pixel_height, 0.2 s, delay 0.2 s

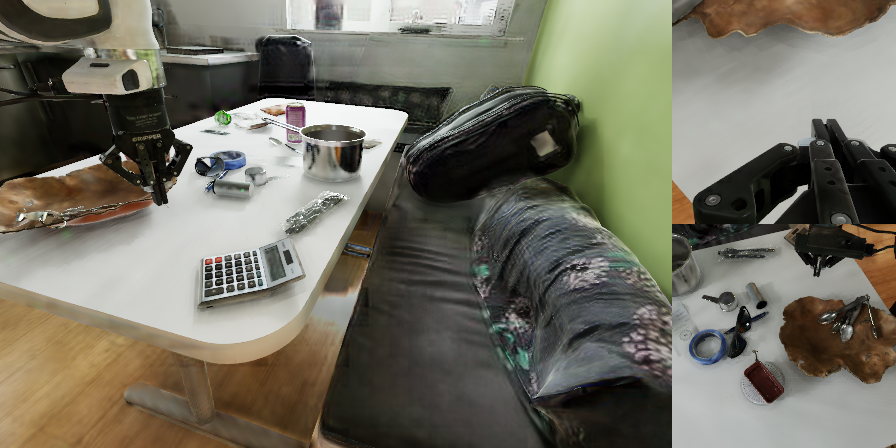R -282 245 490, -1 100 0, 71 0 70, 7. Camera 319, 2 50 86, 100 -4 0

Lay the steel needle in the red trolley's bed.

R151166111500486500493
